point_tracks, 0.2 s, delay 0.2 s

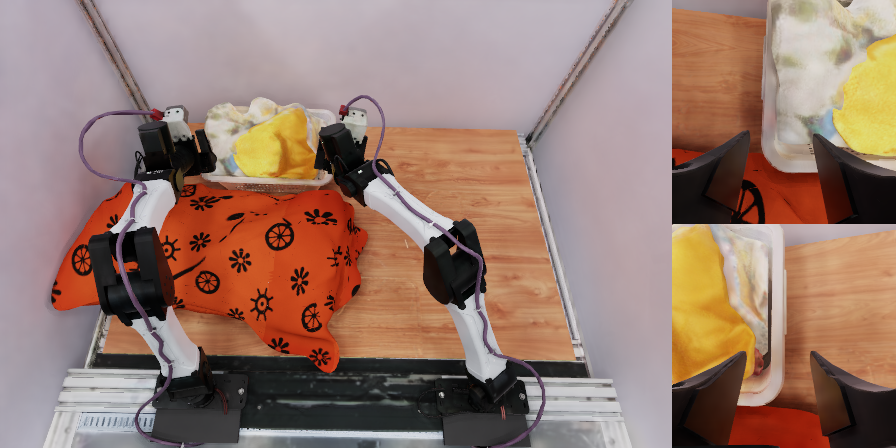R -1 -171 1041, -9 -52 85, 98 12 18, 61. L -338 -167 1035, 9 -50 86, 99 -7 -14, 61. Camera 985, 2 -48 -88
0: (340.2, 176.2, 0.940)
1: (319.6, 153.6, 1.034)
2: (351.1, 158.4, 1.048)
10: (181.5, 176.8, 0.932)
11: (216.5, 156.0, 1.029)
12: (185.9, 158.9, 1.041)

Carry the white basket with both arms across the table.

0: (337.2, 169.4, 0.971)
1: (319.4, 147.2, 1.064)
2: (346.5, 151.6, 1.078)
10: (185.3, 166.3, 0.962)
11: (217.4, 147.2, 1.060)
12: (191.0, 149.7, 1.070)
